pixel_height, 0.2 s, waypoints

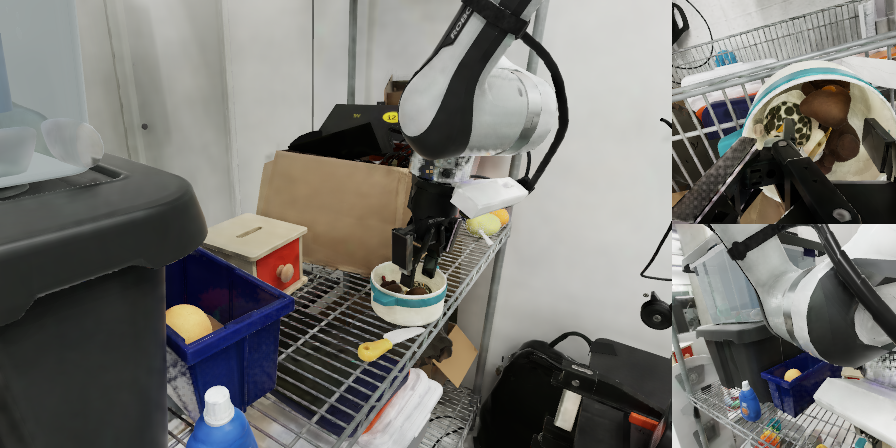R 137 306 579, -8 100 4, -75 -3 -67, 53. Camera 377, 1 35 94, 100 -2 0

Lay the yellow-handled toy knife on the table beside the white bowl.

R419271080500500500501
